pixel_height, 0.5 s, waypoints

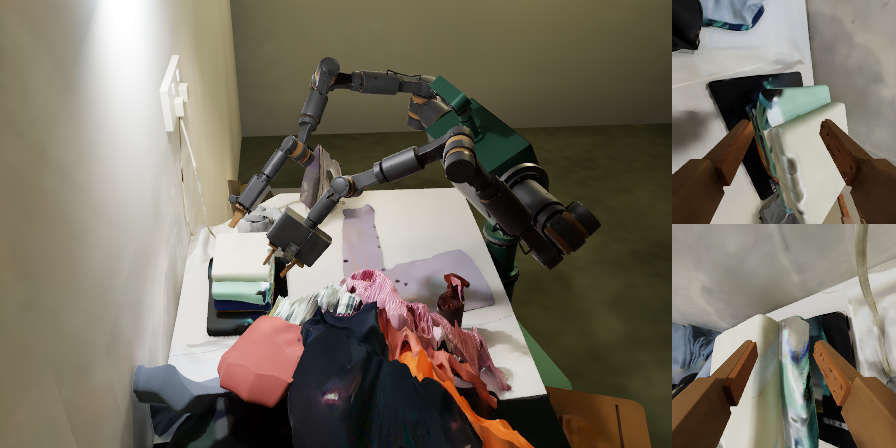R -293 1090 1596, -57 65 -50, -3 59 81, 40. L -157 1079 1381, -61 78 -16, -79 -59 14, 48. Camera 1264, 0 56 83, 100 0 0

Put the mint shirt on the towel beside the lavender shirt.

R230237131501501499499 L271285125500501500501
